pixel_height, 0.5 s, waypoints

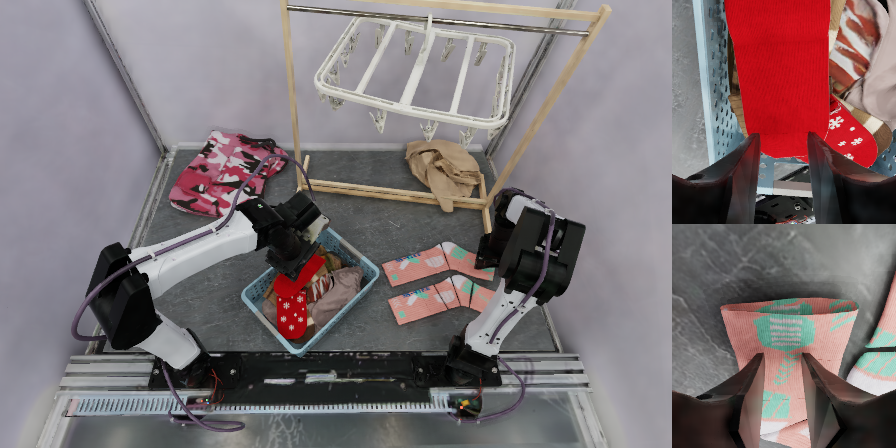R 426 868 482, 20 97 -11, -40 -2 -92, 26. L -92 759 391, 17 96 23, 80 0 -60, 32. Camera 891, 2 82 57, 100 -2 0

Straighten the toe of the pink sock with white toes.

R481263019501500500484 L290272132500500500499
